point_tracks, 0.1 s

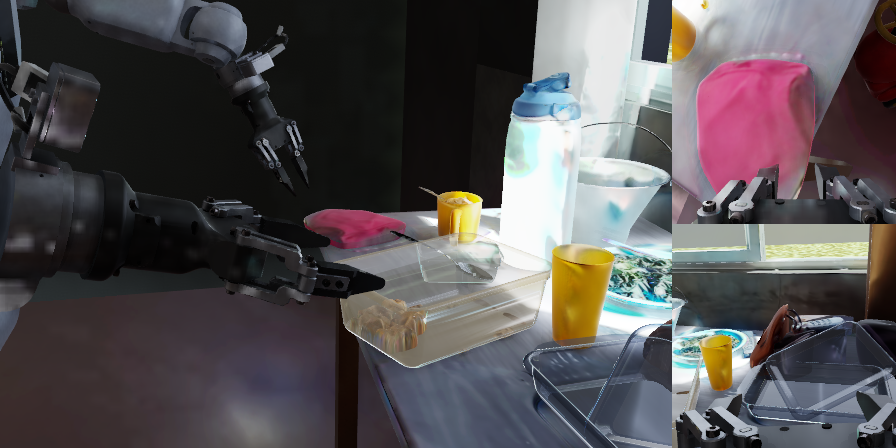R 10 28 557, 86 15 49, 43 30 -85, 90. L -65 -66 1323, 45 86 23, -75 50 -44, 30. Camera 431, 1 -95 -31
0: (196.4, 239.4, 0.498)
1: (319.3, 238.1, 0.603)
2: (385.6, 288.5, 0.510)
10: (267.5, 126.0, 1.296)
11: (288.3, 193.4, 1.312)
12: (310.0, 179.9, 1.334)

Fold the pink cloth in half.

10: (267.6, 127.4, 1.296)
11: (288.2, 194.8, 1.313)
12: (309.7, 181.4, 1.334)
